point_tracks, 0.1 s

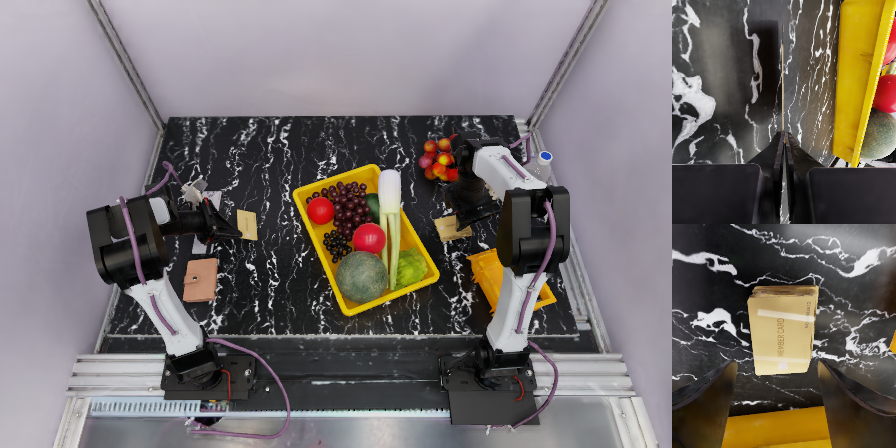R 310 -20 1055, 26 46 85, 24 82 -52, 65. L -258 21 1064, 74 -6 67, 57 -47 -67, 0. Camera 963, -1 -50 -86
0: (456.6, 191.7, 0.953)
1: (450.5, 203.2, 1.077)
2: (463.5, 230.1, 1.033)
10: (190.8, 235.6, 0.984)
11: (237.8, 230.4, 1.057)
12: (234.6, 234.0, 1.071)

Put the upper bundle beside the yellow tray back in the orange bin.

0: (455.9, 195.8, 0.962)
1: (449.7, 206.5, 1.086)
2: (462.5, 233.8, 1.042)
10: (190.8, 235.6, 0.984)
11: (238.8, 229.2, 1.053)
12: (233.6, 235.1, 1.075)
